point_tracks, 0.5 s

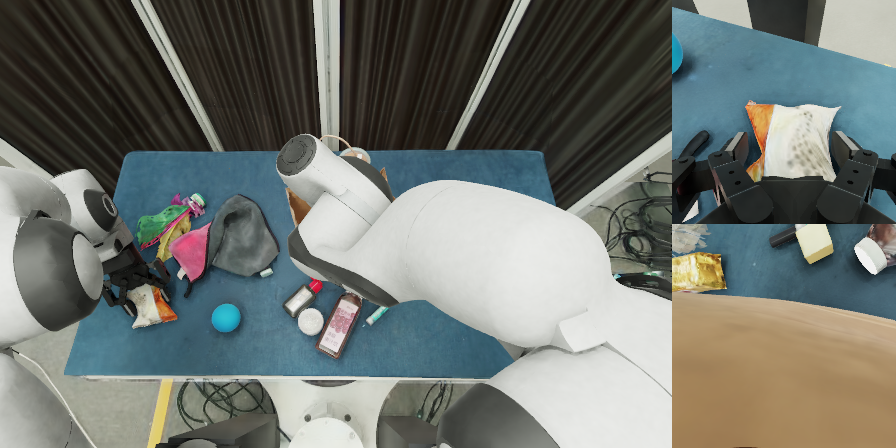R 54 -2 826, 34 30 89, -84 51 15, 62. L -435 187 872, 31 87 39, -90 40 -15, 73. Camera 885, -2 -39 -92
0: (342.9, 204.2, 0.719)
1: (376.4, 213.3, 0.820)
2: (345.0, 232.3, 0.832)
10: (122.5, 261.7, 0.825)
11: (130.4, 312.7, 0.864)
12: (169.3, 295.7, 0.879)

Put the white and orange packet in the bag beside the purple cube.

0: (339.2, 178.0, 0.626)
1: (373.4, 194.2, 0.731)
2: (337.4, 214.8, 0.738)
10: (110.5, 249.9, 0.756)
11: (129.2, 300.8, 0.803)
12: (153.2, 290.6, 0.811)
